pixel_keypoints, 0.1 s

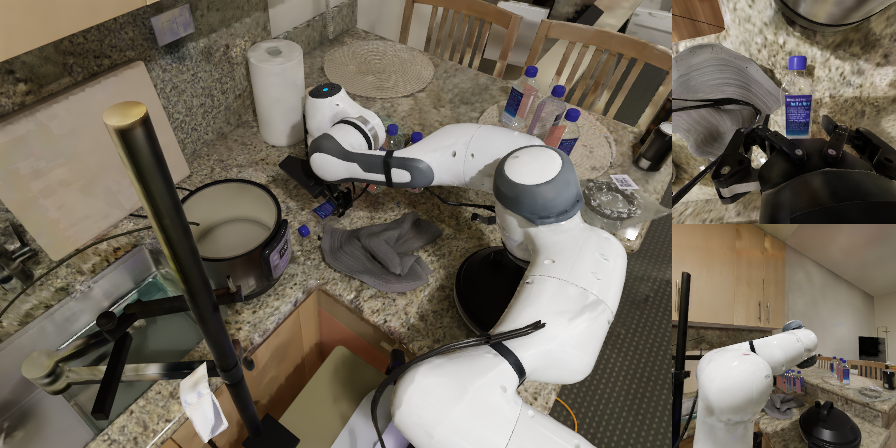R -17 -46 1131, 1 66 75, -65 -56 51, 88. Camera 890, 0 -66 -75

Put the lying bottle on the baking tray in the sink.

R499401490512469494487439489
